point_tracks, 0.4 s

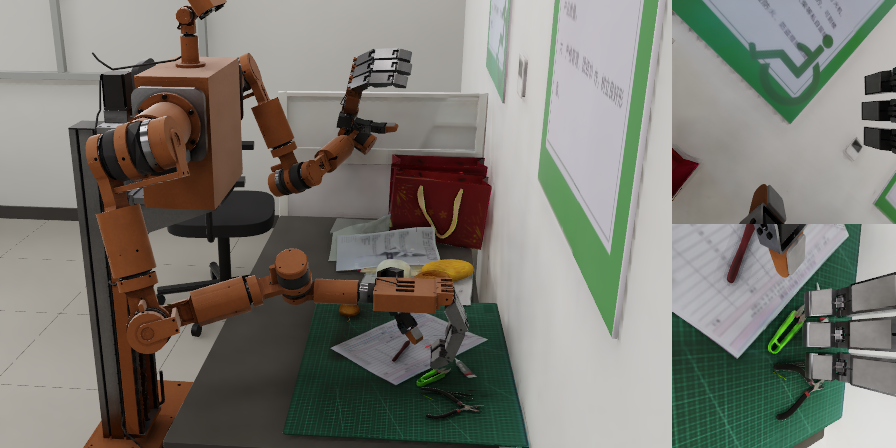R 190 254 1678, -7 91 41, -53 -38 76, 34, tips -135 -55 129, -133 -94 127, -111 -122 126, -89 -147 113. L 168 -316 2195, 92 38 6, 37 -85 -38, 121, tips -131 38 143, -217 178 107, -191 209 105, -162 233 93. Camera 866, 0 -94 -34
0: (432.3, 294.3, 1.629)
1: (433.7, 350.5, 1.657)
2: (418.0, 337.9, 1.698)
3: (-0.135, -0.055, 0.129)
4: (-0.133, -0.094, 0.127)
5: (-0.111, -0.122, 0.126)
6: (-0.089, -0.147, 0.113)
10: (356.7, 92.6, 2.188)
11: (407.1, 86.3, 2.169)
12: (386.5, 132.3, 2.222)
13: (-0.131, 0.038, 0.143)
14: (-0.217, 0.178, 0.107)
15: (-0.191, 0.209, 0.105)
16: (-0.162, 0.233, 0.093)

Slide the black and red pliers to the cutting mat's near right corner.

0: (438.0, 297.8, 1.608)
1: (439.4, 355.8, 1.632)
2: (424.1, 340.9, 1.681)
3: (-0.135, -0.053, 0.130)
4: (-0.140, -0.100, 0.129)
5: (-0.118, -0.129, 0.127)
6: (-0.095, -0.153, 0.114)
10: (357.0, 92.2, 2.191)
11: (407.4, 86.0, 2.171)
12: (386.8, 131.9, 2.225)
13: (-0.132, 0.038, 0.143)
14: (-0.216, 0.178, 0.107)
15: (-0.191, 0.208, 0.106)
